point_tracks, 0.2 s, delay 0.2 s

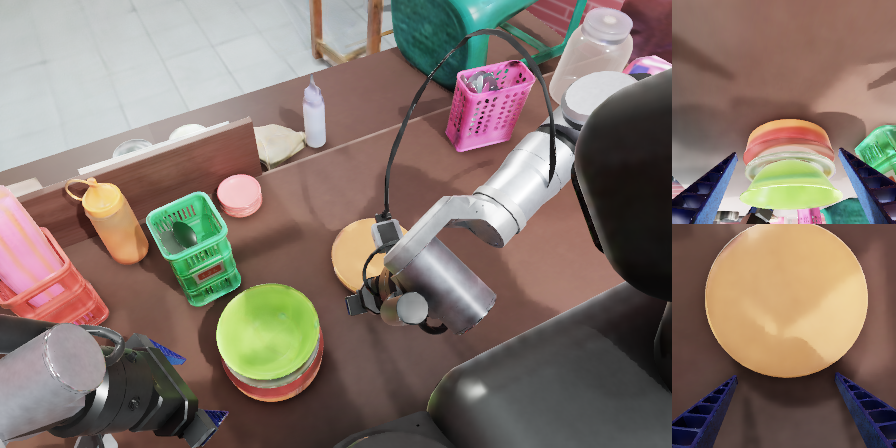R 89 121 846, -12 15 98, 97 -22 15, 99. L -188 227 692, 28 33 90, -69 -59 42, 100. Camera 783, 0 -58 -81
0: (407.1, 294.5, 0.728)
1: (355.0, 304.0, 0.837)
2: (422.2, 287.3, 0.854)
10: (145.9, 384.9, 0.584)
11: (175.7, 357.4, 0.718)
12: (225.7, 420.9, 0.667)

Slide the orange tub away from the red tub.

0: (401.0, 279.6, 0.746)
1: (350.4, 289.7, 0.856)
2: (417.5, 274.4, 0.873)
10: (145.9, 384.8, 0.584)
11: (175.5, 357.2, 0.718)
12: (225.9, 421.2, 0.666)
